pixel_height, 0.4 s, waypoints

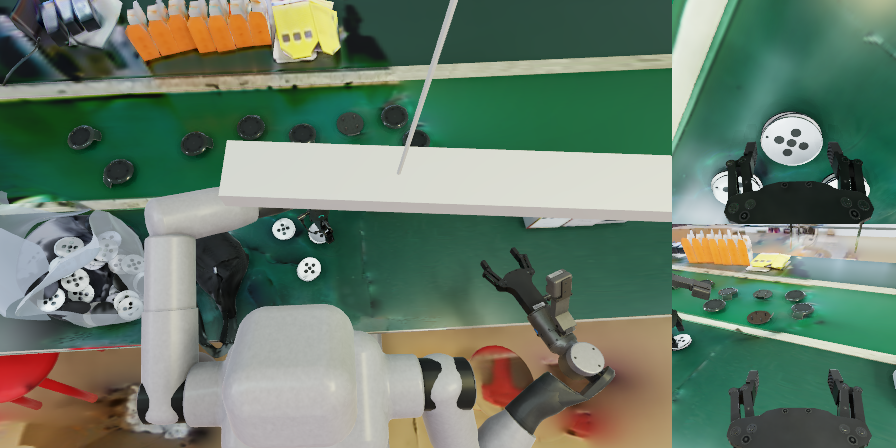R 384 896 247, -38 25 89, 92 1 39, 72. L -40 1078 386, 0 100 0, 58 1 -82, 72. Camera 1111, 0 94 35, 100 0 0

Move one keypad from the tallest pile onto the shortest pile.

L320230025500501500501
